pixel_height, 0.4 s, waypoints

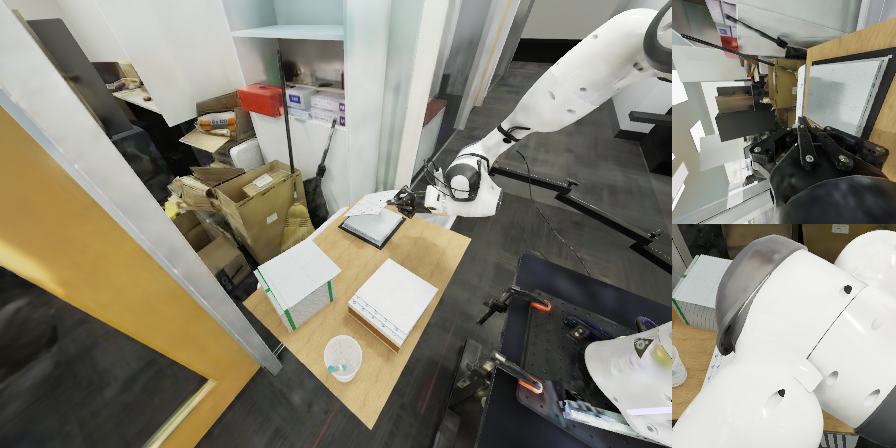R 176 565 678, -73 41 54, 32 91 -26, 2. Camera 753, -4 70 71, 100 5 0

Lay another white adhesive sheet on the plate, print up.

R389206158500503498498
